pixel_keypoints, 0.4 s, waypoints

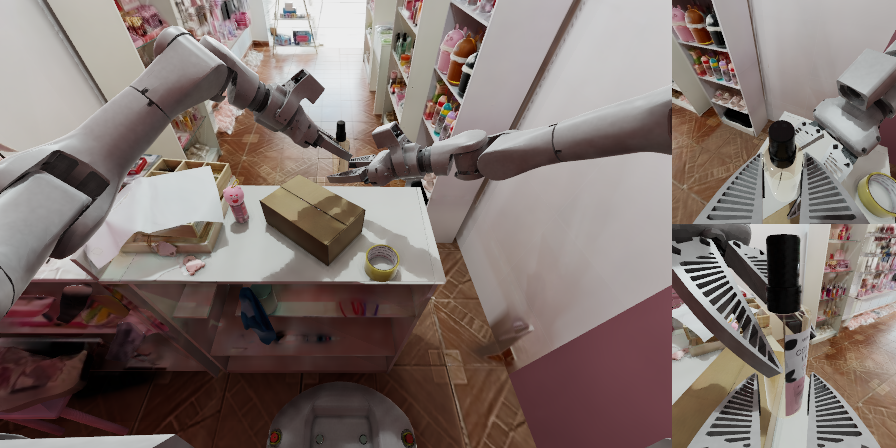R 9 -147 755, -78 -2 63, 49 -64 59, 65. L 15 -192 704, 67 22 71, 42 67 -61, 48. Base. Head 0 48. Camera 624, 0 -67 -74

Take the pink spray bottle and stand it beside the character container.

R547419492501440489517413496 L471357500510398505501381496 B500500500 E500500
